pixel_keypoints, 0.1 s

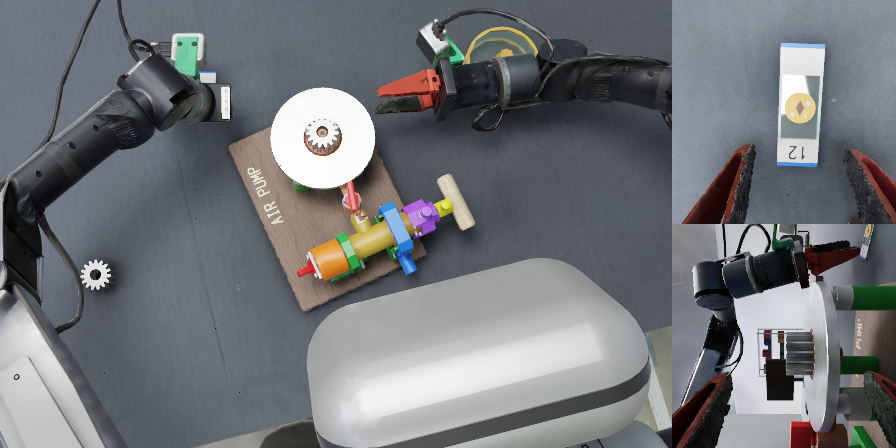R 68 -156 956, -98 18 -3, 0 17 99, 67. L -192 -164 1051, 1 -10 100, 100 1 -1, 46. Camera 1037, 0 -17 -98

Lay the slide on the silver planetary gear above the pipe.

R642297500555302498550337502 L350322506389331506347330506
